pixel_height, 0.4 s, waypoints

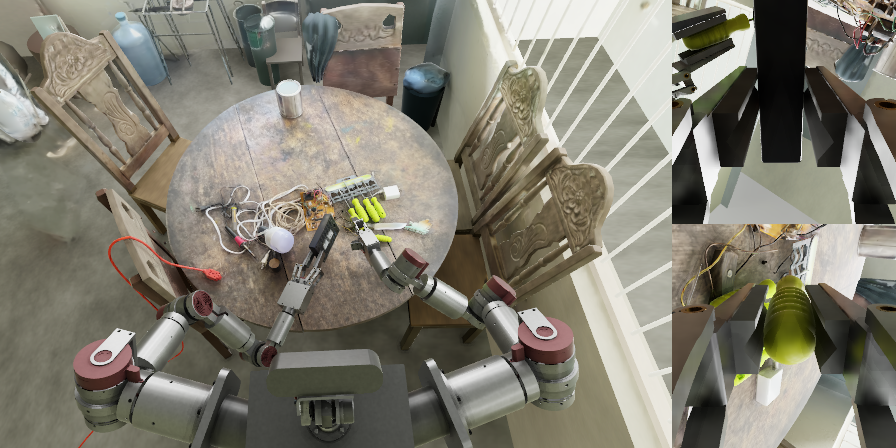R 54 1160 681, -25 51 82, -23 -85 47, 21. L -78 1166 571, 38 0 92, -87 34 36, 24. Camera 1276, -1 86 51, 100 1 0

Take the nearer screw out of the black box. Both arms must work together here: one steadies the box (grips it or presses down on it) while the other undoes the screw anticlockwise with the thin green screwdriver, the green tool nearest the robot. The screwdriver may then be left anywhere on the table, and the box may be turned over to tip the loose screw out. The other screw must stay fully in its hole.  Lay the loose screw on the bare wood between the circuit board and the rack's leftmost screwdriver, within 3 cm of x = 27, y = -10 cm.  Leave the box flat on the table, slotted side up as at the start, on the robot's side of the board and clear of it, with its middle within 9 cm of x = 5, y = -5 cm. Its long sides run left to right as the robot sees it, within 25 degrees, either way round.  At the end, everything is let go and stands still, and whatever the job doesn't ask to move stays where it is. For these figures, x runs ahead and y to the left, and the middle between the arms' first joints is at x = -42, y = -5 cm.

R359227113497501509479 L317255109491504497476
